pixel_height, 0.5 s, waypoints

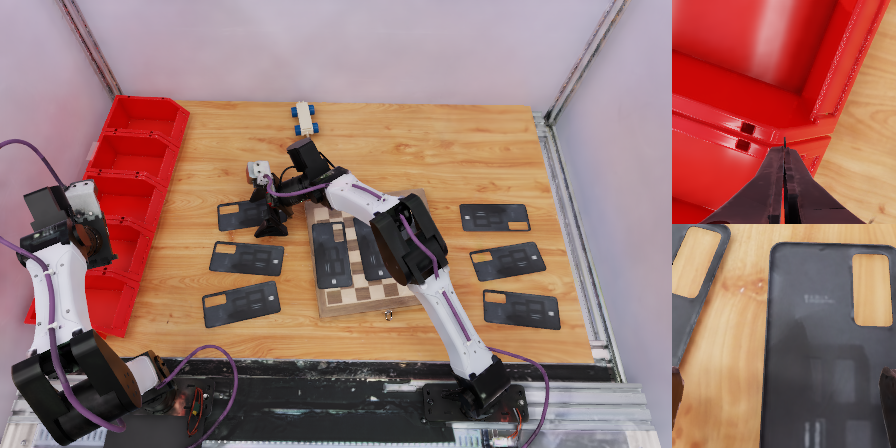R -172 954 556, -91 38 -18, -20 -1 98, 92. L -446 864 408, -15 85 50, 96 1 27, 1. Camera 992, 1 87 49, 100 -1 0

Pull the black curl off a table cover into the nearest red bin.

R249227083507517499501 L091272123496508497499
